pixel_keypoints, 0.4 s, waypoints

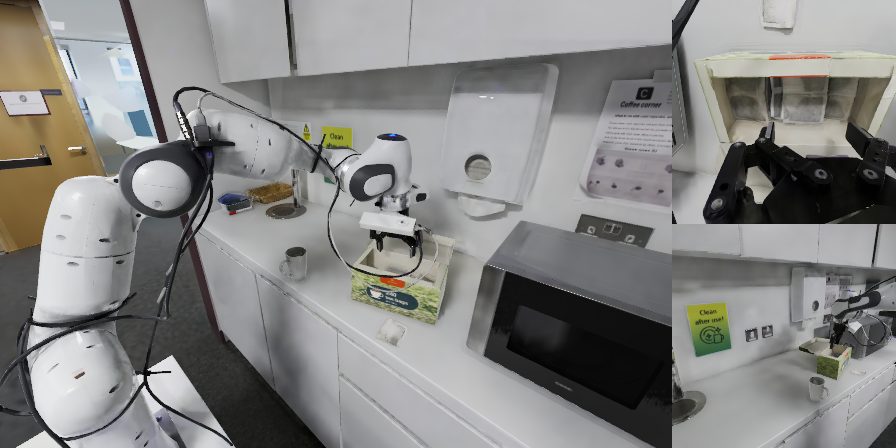R 175 86 830, 15 84 53, -88 -14 46, 88. Camera 587, -3 -91 -42

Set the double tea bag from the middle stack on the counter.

R559492512576549521544538510
